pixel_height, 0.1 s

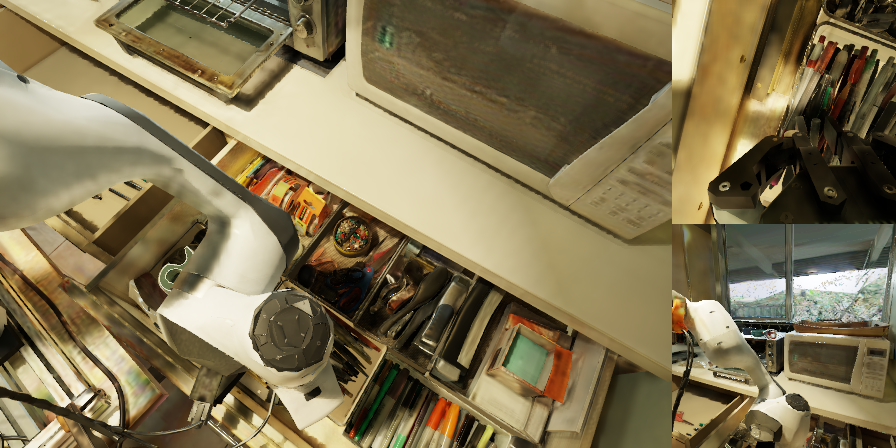R -85 658 71, -14 99 3, 25 0 97, 25. Camera 757, 0 89 45, 100 0 0

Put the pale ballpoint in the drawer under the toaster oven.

R289361099500500500499
